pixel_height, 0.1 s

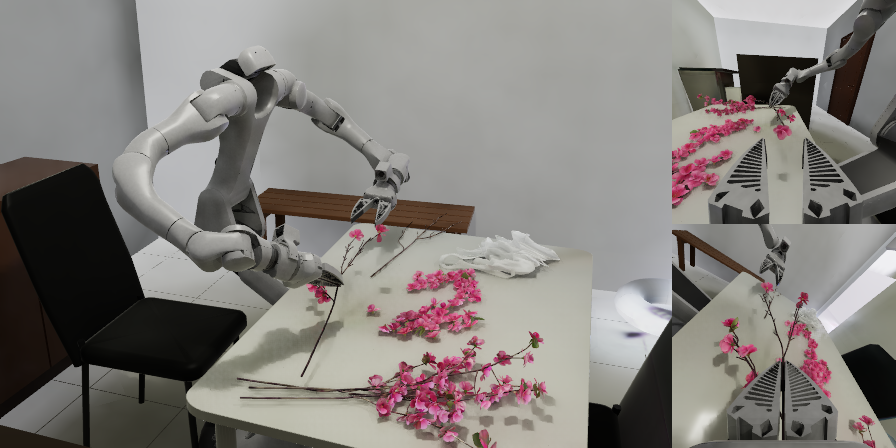R 6 706 1521, 64 51 58, 75 -55 -36, 4. L 86 678 1886, -38 24 -89, -92 -3 38, 65. Camera 823, 0 34 94, 100 0 0

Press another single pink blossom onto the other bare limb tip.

R333284097503507518496 L366220141500500501501
